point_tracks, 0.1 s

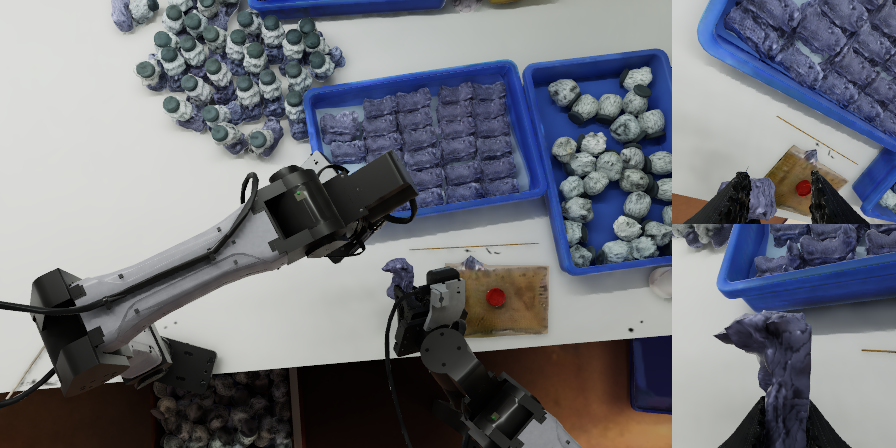R 102 103 846, -38 -60 71, 92 -14 37, 17. L 37 -6 776, 26 0 96, 70 -69 -19, 31. Camera 952, 0 -21 -98
0: (444.4, 352.1, 0.761)
1: (392.7, 294.3, 0.839)
2: (414.2, 289.6, 0.853)
10: (340.3, 218.5, 0.660)
11: (375.6, 206.5, 0.771)
12: (349.6, 232.1, 0.781)

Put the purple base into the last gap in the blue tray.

0: (434.9, 342.5, 0.761)
1: (390.1, 273.7, 0.822)
2: (401.8, 273.1, 0.834)
10: (339.6, 221.6, 0.642)
11: (383.5, 208.0, 0.748)
12: (356.9, 234.7, 0.761)
